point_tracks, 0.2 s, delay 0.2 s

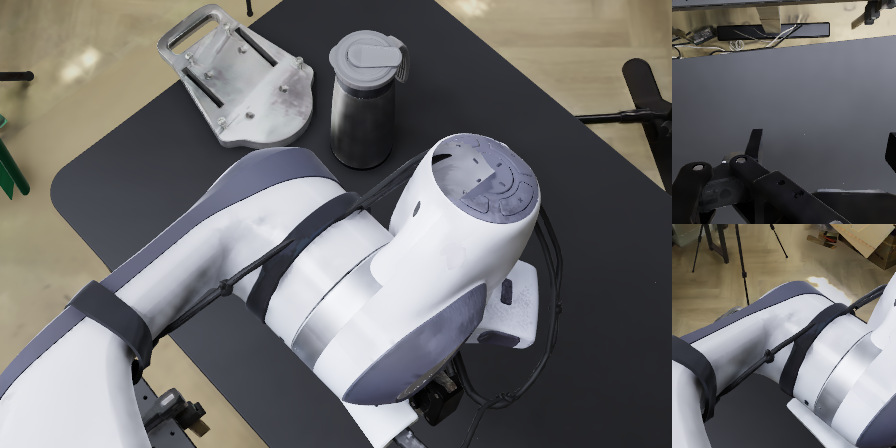R 42 136 800, -14 49 86, -59 -74 32, 88. Camera 1169, 0 -39 -92
0: (407.3, 318.6, 0.697)
1: (415.8, 415.1, 0.782)
2: (345.9, 324.0, 0.817)

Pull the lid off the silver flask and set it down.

0: (400.9, 166.0, 0.763)
1: (392.2, 253.2, 0.858)
2: (366.1, 194.9, 0.883)
